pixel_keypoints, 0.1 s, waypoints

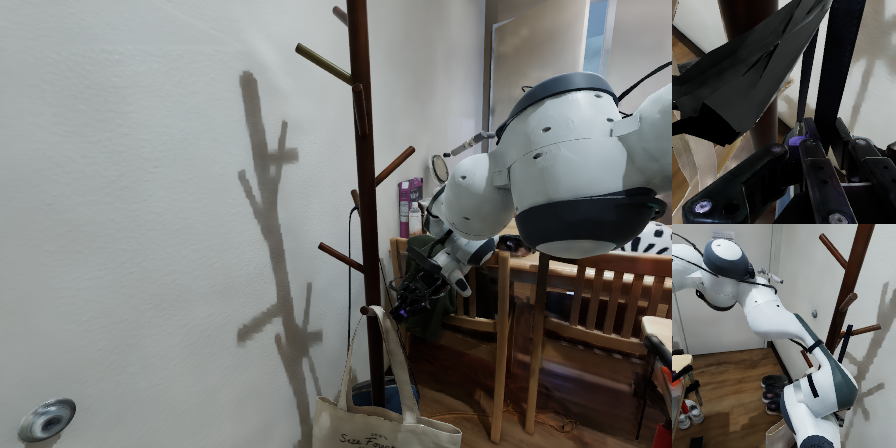R 169 256 801, -73 69 6, -17 -27 95, 15. Camera 502, -10 -97 -24

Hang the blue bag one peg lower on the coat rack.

R591595510562640520559634501
